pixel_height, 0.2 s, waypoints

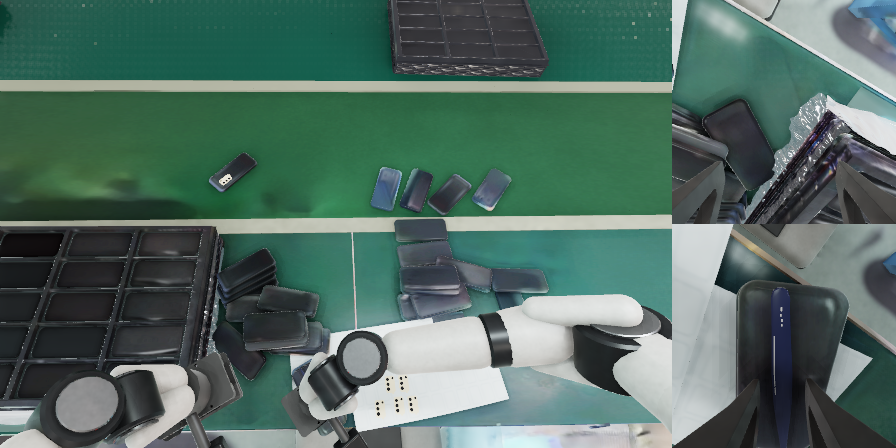R -16 719 13, 0 100 0, -80 0 -59, 26. L -182 614 14, 0 100 0, -87 0 -50, 64. Camera 754, 2 89 45, 100 -2 0

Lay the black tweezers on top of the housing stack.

R320400053500498500501 L209396139501500500501
